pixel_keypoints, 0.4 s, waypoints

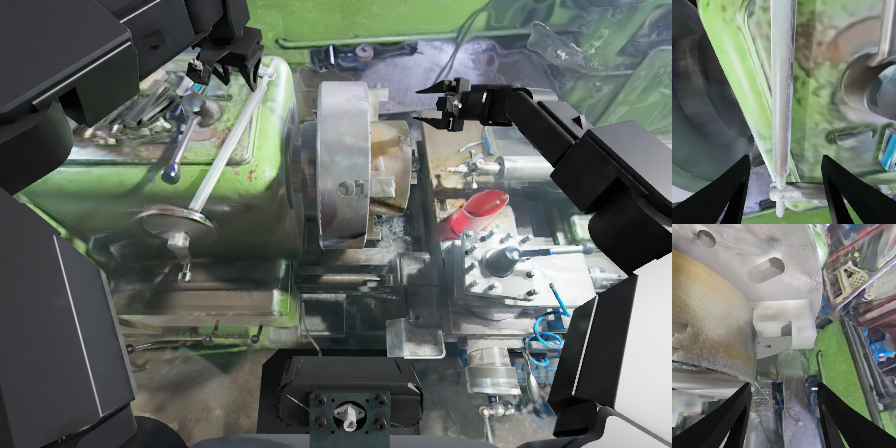R 184 -260 726, -81 -21 55, 3 -95 -32, 49. L -179 -265 616, 0 44 90, -95 -27 13, 53. Camera 547, 0 -41 -91

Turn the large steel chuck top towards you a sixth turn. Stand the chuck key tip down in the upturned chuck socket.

R630307506573335507575280500 L384192500388282499421294501
